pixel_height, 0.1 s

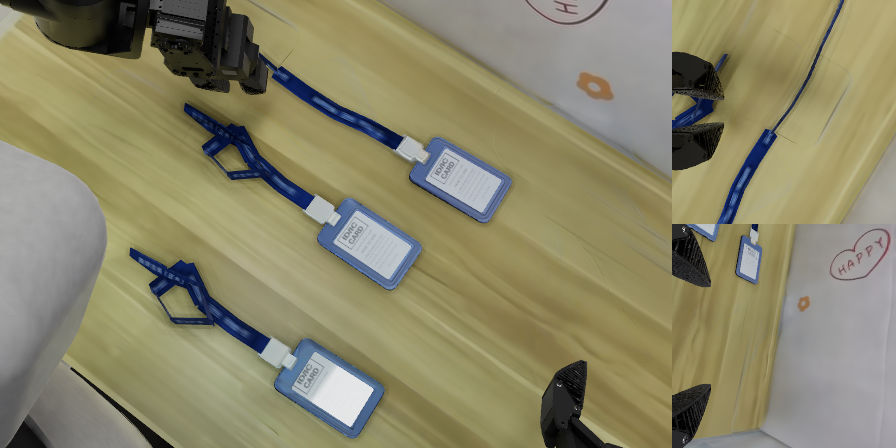R 260 731 89, 29 61 74, 93 0 -37, 92. L -114 879 444, 8 98 17, 99 -7 -11, 22. Camera 946, 0 95 30, 100 0 0

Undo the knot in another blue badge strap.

L237102066501519499501
